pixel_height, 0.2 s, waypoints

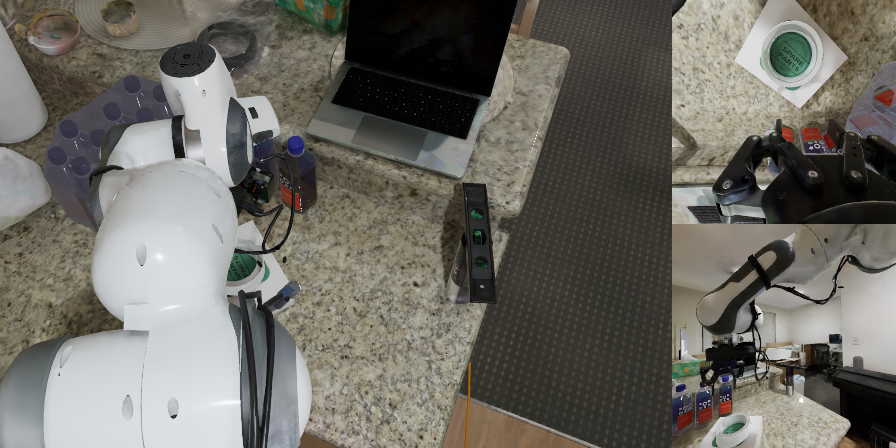R -159 853 638, 6 99 13, -92 0 38, 64. Camera 1034, 0 83 56, 100 0 0

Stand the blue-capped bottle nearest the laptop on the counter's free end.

R261170191498500501499
